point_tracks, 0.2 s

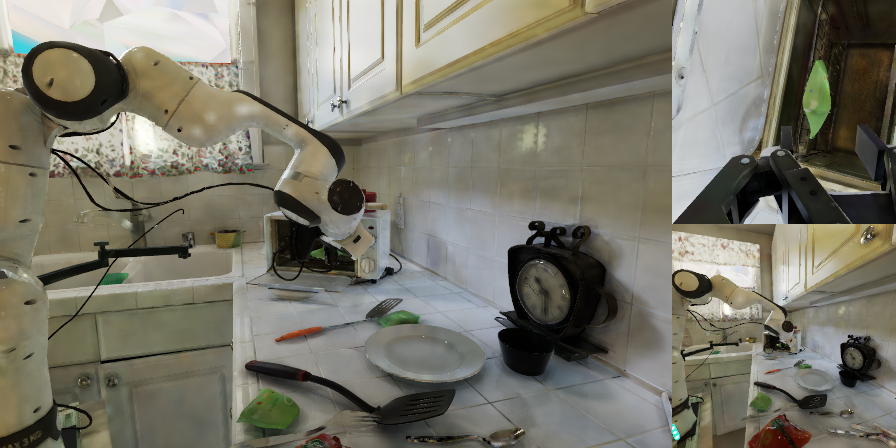R -23 57 1003, -12 32 94, -8 -95 31, 50. Camera 350, -2 -99 -15
0: (332.5, 232.0, 0.891)
1: (328.4, 258.2, 0.993)
2: (326.5, 232.8, 1.014)

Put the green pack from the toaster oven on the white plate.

0: (337.9, 235.3, 0.938)
1: (333.1, 258.9, 1.042)
2: (331.1, 234.4, 1.061)
